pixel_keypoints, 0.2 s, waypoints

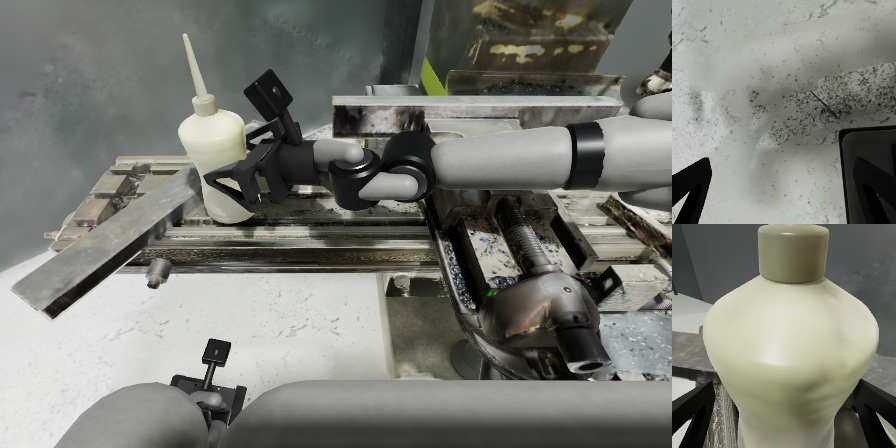R -144 -88 456, -94 -9 33, 30 -69 66, 88. L -251 342 670, -17 26 95, 97 23 10, 89. Base. Camera 362, 1 -69 -72

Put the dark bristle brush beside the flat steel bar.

R500408461394443455433371467 L363776500404759500350744500 B500500500
